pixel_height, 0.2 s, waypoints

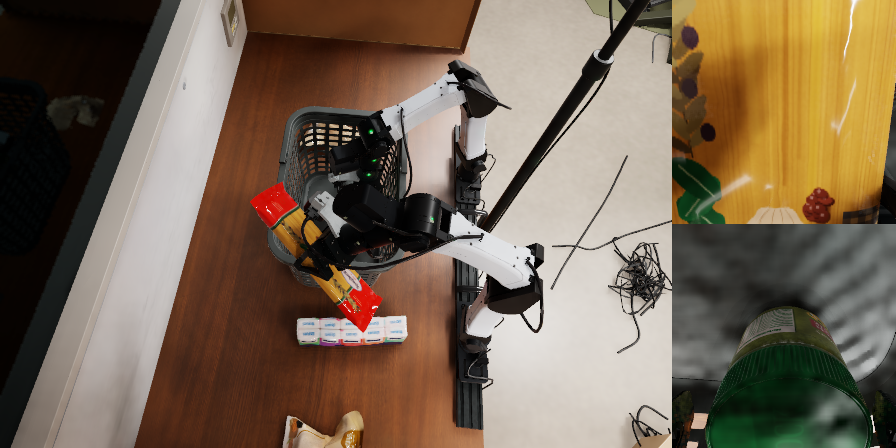R 97 1131 698, -1 100 0, 0 0 100, 83. L -28 831 383, -70 71 8, 48 38 79, 90. Camera 1235, 2 88 47, 100 -2 0

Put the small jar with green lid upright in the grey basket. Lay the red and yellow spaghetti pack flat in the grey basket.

R359177188494501518501 L313251404500500500483
